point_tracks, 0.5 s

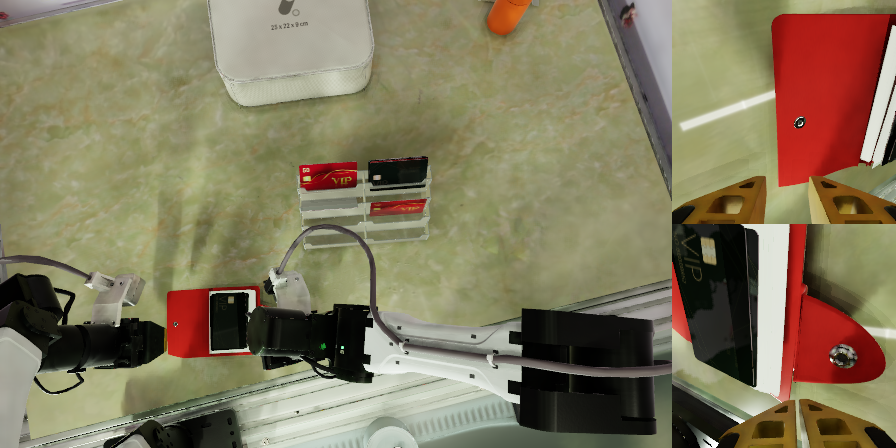R -101 181 760, -55 24 80, 82 -5 57, 0. L -277 178 759, 46 13 88, 89 -12 -44, 21. Camera 808, 0 -17 -99
0: (309.4, 337.0, 0.664)
1: (264.2, 342.8, 0.754)
2: (275.8, 340.3, 0.766)
10: (85.1, 346.5, 0.654)
11: (165.5, 339.6, 0.750)
12: (146.2, 340.2, 0.768)

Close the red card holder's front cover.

0: (306.8, 336.4, 0.671)
1: (262.3, 342.3, 0.761)
2: (273.8, 339.9, 0.773)
10: (92.9, 345.8, 0.663)
11: (171.3, 338.6, 0.759)
12: (151.4, 339.2, 0.778)
